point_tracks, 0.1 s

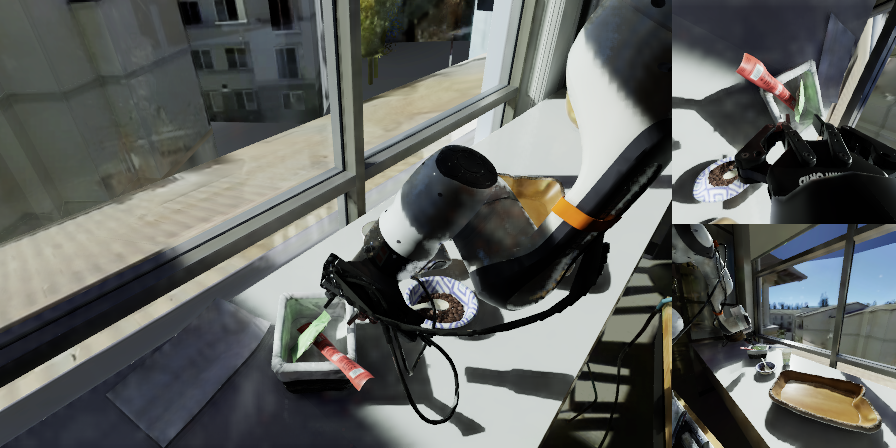R 8 146 657, -40 61 68, -82 -57 3, 45. Camera 645, -7 -82 -56
0: (373.9, 272.4, 0.575)
1: (356.7, 320.7, 0.656)
2: (325.3, 298.7, 0.657)

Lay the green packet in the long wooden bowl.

0: (368.9, 273.7, 0.578)
1: (350.7, 320.9, 0.659)
2: (320.2, 298.1, 0.661)
